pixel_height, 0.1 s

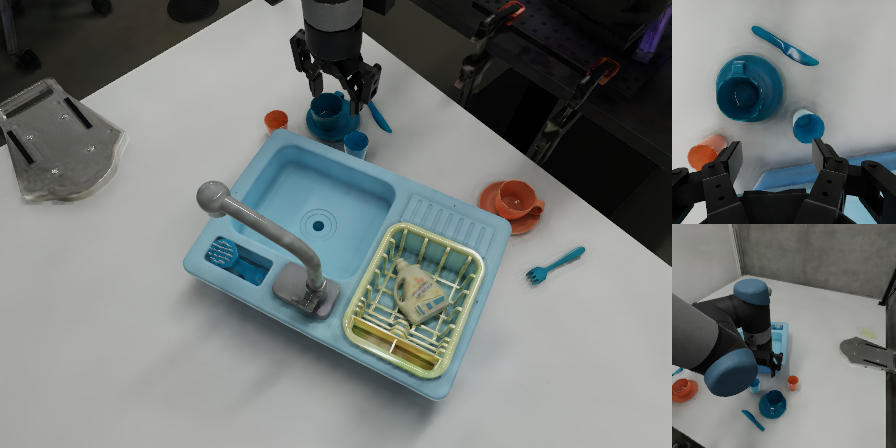R -11 554 495, 1 100 0, 83 -1 -56, 61. Camera 685, -2 89 45, 100 2 0

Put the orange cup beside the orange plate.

R330098129500498500501
